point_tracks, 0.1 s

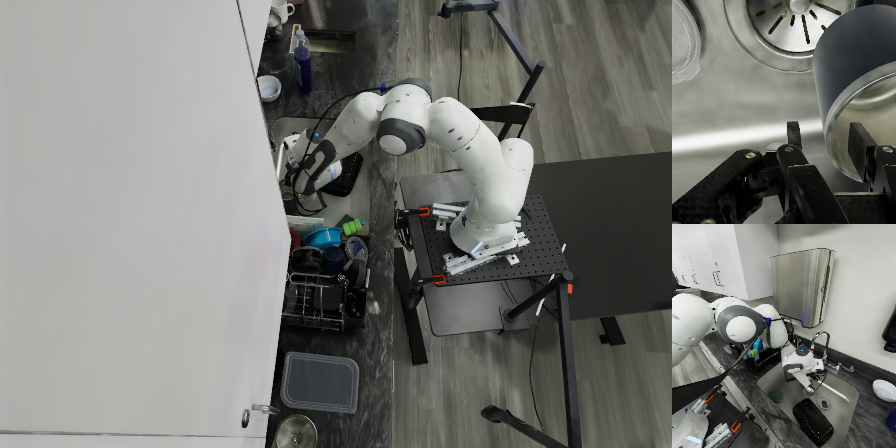R -188 -169 1645, -37 32 87, -27 86 -43, 36. Camera 1489, 0 -45 -89
0: (295.9, 166.2, 1.540)
1: (289.2, 173.9, 1.657)
2: (284.5, 185.9, 1.633)

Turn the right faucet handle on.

0: (295.8, 165.0, 1.533)
1: (289.0, 172.8, 1.650)
2: (284.3, 184.7, 1.626)
